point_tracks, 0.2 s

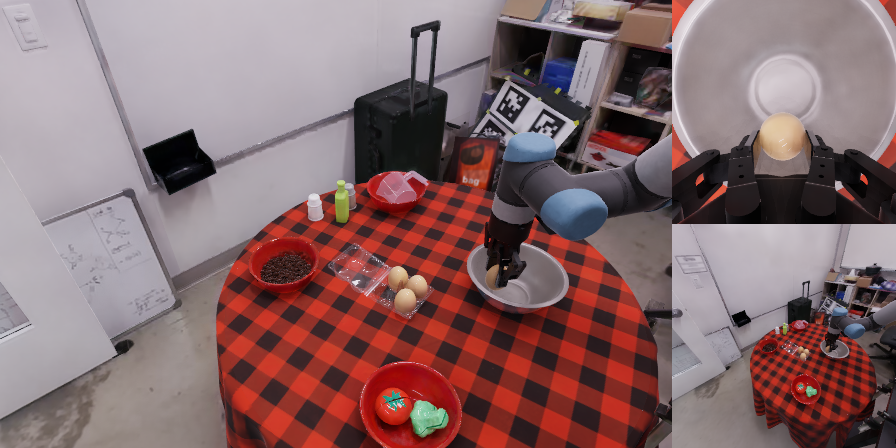R 333 99 884, 4 78 62, 11 62 -78, 40. Camera 712, -4 -79 -62
0: (509.1, 226.9, 0.809)
1: (491.0, 262.0, 0.907)
2: (502.9, 282.5, 0.860)

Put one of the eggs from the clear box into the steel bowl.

0: (507.0, 236.0, 0.820)
1: (492.7, 275.6, 0.904)
2: (497.8, 284.5, 0.884)
